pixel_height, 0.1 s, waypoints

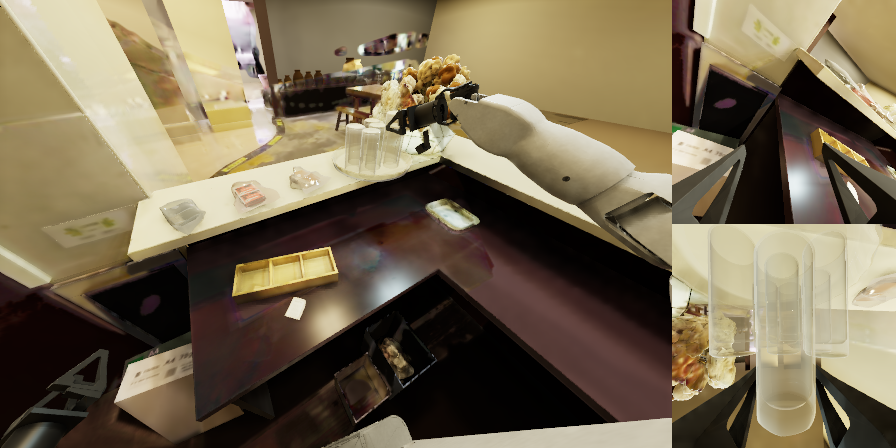R 195 195 711, -58 44 68, -76 -1 -64, 62. L -488 470 101, -25 20 95, 76 -56 32, 89. Base. Head -17 42. Camera 618, 0 67 75, 100 0 0

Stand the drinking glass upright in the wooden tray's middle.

R395124426500500500458 L086370149501500500500 B500500501
